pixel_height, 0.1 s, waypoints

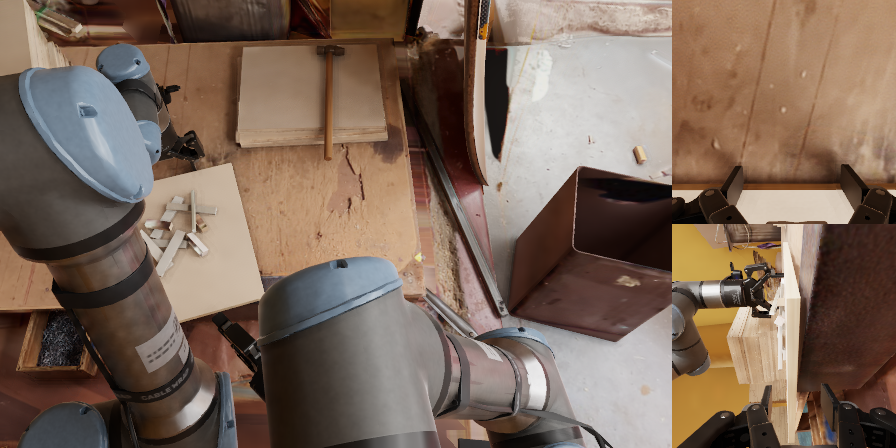R -192 890 273, -72 4 70, 0 100 -5, 49. L -332 903 601, -1 100 0, 96 0 29, 87. Camera 909, 1 88 47, 100 -1 0

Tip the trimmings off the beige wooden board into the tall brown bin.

R221320020500499500499 L176188005500500500500
